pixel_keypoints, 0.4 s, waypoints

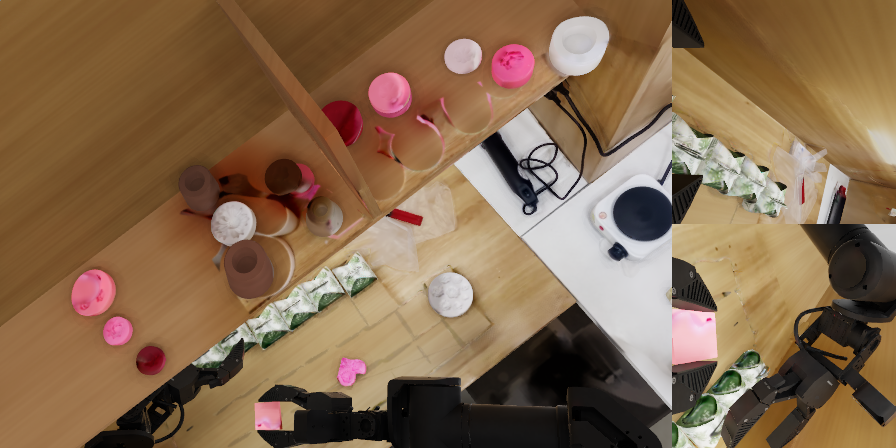R -124 345 1140, -78 17 61, 0 -96 27, 48. L -220 196 1248, 48 -58 66, 88 38 -30, 108. Camera 1309, -21 -25 -94

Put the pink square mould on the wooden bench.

R503782581455799580456756575
